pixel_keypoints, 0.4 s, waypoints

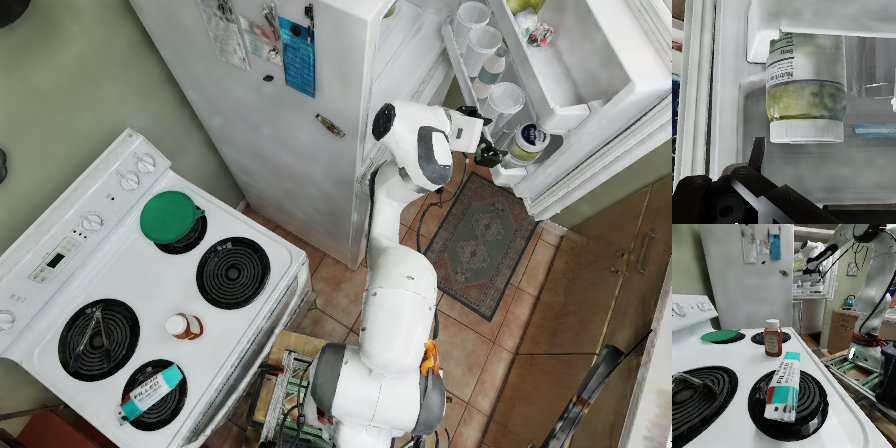R 377 -200 825, 85 -4 52, -25 -91 33, 87. Camera 1159, 0 -35 -94

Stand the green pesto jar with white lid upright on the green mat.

R662360513704397512683337514
